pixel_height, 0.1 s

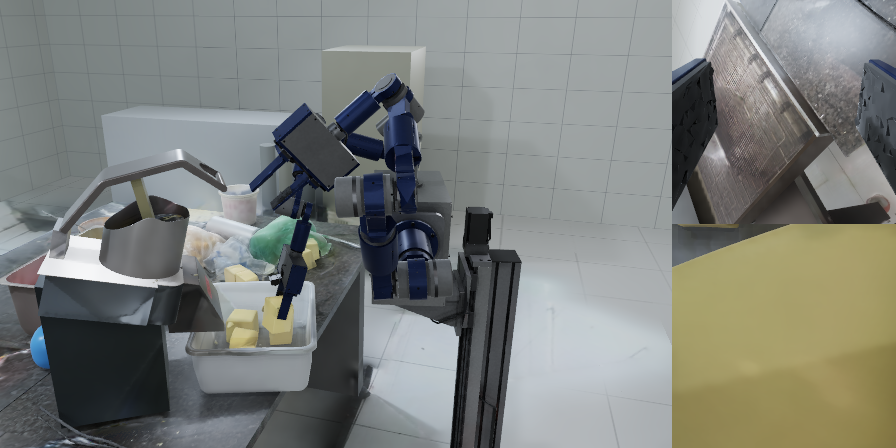R -160 816 1522, -27 96 -5, -24 -1 97, 67. L -134 334 1087, -75 66 -8, 60 72 34, 52. Base. Head -24 42. Camera 985, 0 34 94, 100 0 0

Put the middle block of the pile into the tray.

R281335089500498499495 L266193651500500500501 B500500500 E501500
